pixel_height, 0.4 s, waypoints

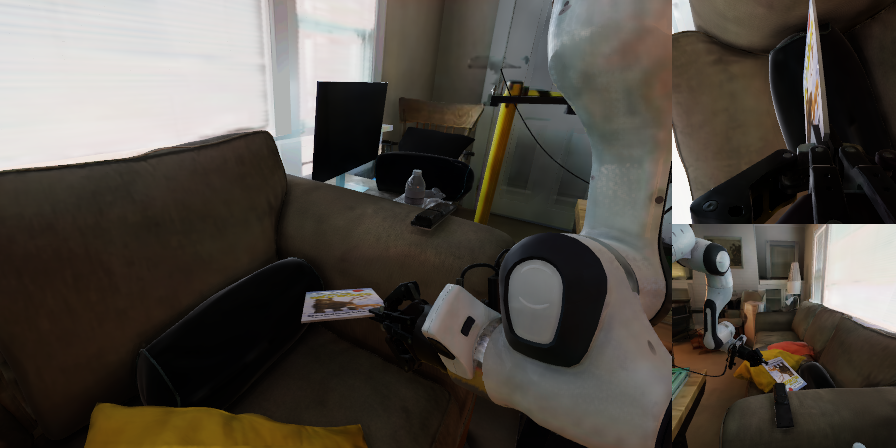R 74 351 421, -51 36 78, 6 92 -39, 4. Camera 756, 1 41 91, 100 -1 0

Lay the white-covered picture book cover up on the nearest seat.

R374351323488495502496
